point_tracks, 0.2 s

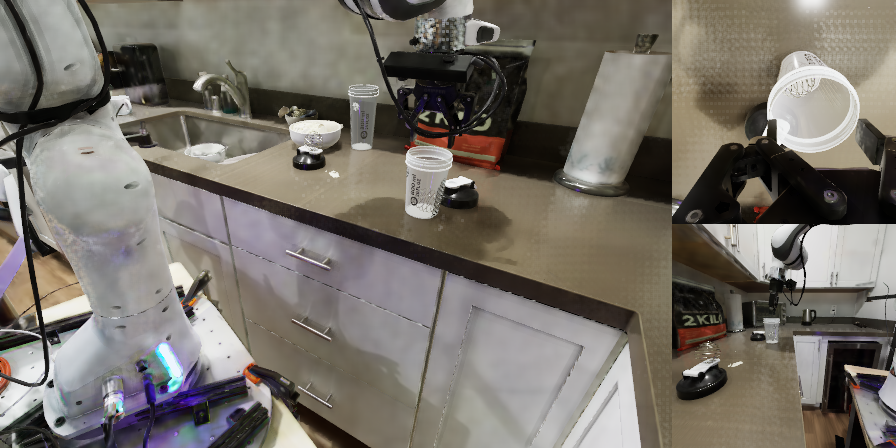R 189 -164 684, 9 78 62, -84 -28 46, 71. Camera 368, 0 -86 -51
0: (437.4, 77.6, 0.609)
1: (454.8, 144.8, 0.663)
2: (410.0, 137.2, 0.705)

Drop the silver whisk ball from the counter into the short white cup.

0: (436.6, 76.0, 0.608)
1: (454.5, 143.7, 0.661)
2: (408.9, 135.9, 0.704)
